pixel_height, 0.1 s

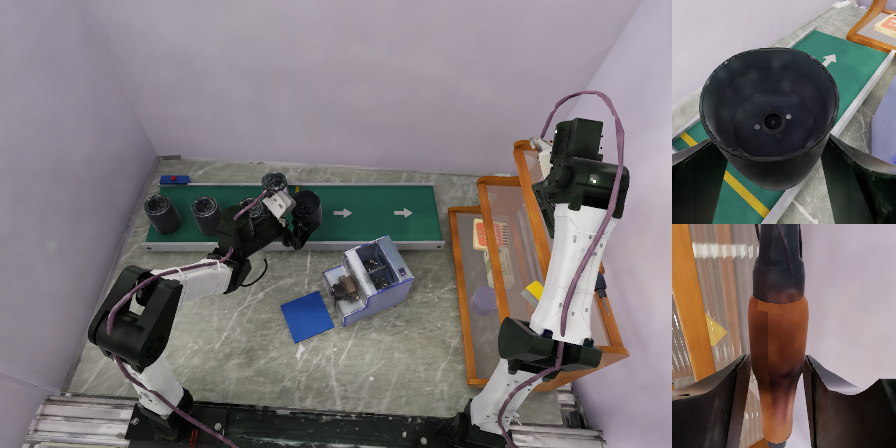R 458 628 408, 56 76 34, 81 -59 1, 39. L -59 812 555, 76 4 65, 64 5 -76, 69. Camera 985, 2 84 54, 100 -2 0

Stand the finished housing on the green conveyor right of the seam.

R577226352498499500482 L317209150486508506486
